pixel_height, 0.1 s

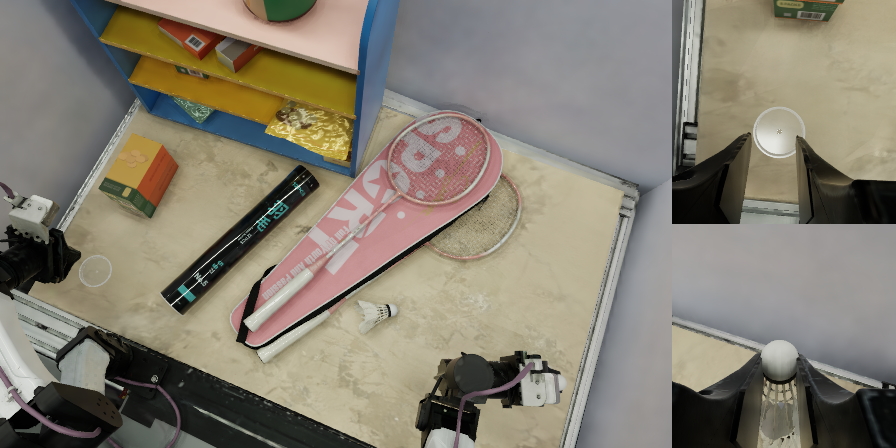R 361 865 -3, 100 3 -4, -4 -2 -100, 22. L -503 912 233, 21 71 67, 96 -1 -29, 32. Camera 1047, 0 95 30, 100 0 0

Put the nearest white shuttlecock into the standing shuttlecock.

R549381159501499500478 L066249135500500500501
